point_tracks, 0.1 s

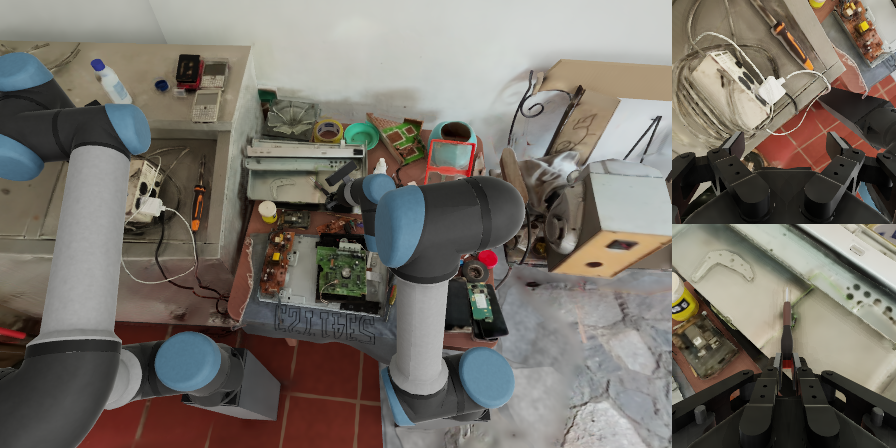R -9 -85 1202, -41 1 91, 73 -60 33, 10. L -488 -89 844, 1 50 87, 71 61 -36, 85. Camera 1067, 0 -49 -87
0: (350.3, 193.5, 1.092)
1: (329.5, 199.3, 1.197)
2: (336.6, 193.7, 1.207)
10: (80.1, 145.8, 0.740)
11: (124.4, 197.1, 0.825)
12: (100.1, 169.6, 0.862)

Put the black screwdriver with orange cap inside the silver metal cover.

0: (350.4, 194.8, 1.101)
1: (331.0, 199.4, 1.207)
2: (335.7, 195.7, 1.214)
10: (80.2, 145.8, 0.740)
11: (124.3, 197.1, 0.825)
12: (100.1, 169.6, 0.863)
